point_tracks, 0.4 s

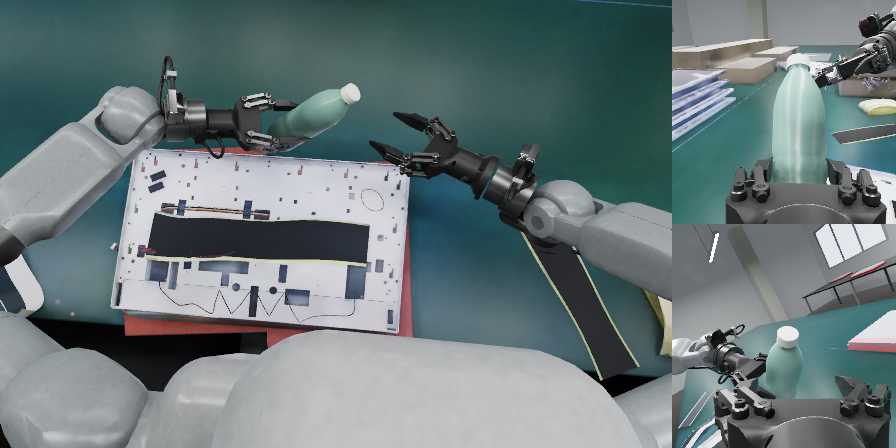R 81 -159 840, -86 -45 23, 50 -65 58, 89. L -59 -180 904, 94 -7 33, 14 97 -21, 60. Camera 1073, 0 -22 -97
0: (450.6, 159.3, 0.812)
1: (369.9, 146.9, 0.808)
2: (398.7, 111.7, 0.871)
10: (235.6, 123.7, 0.864)
11: (305.9, 144.4, 0.895)
12: (300.3, 103.3, 0.912)

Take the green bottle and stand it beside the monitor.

0: (450.5, 159.4, 0.812)
1: (369.8, 147.1, 0.808)
2: (398.7, 111.7, 0.871)
10: (244.9, 118.8, 0.864)
11: (313.5, 130.9, 0.896)
12: (311.6, 110.3, 0.904)
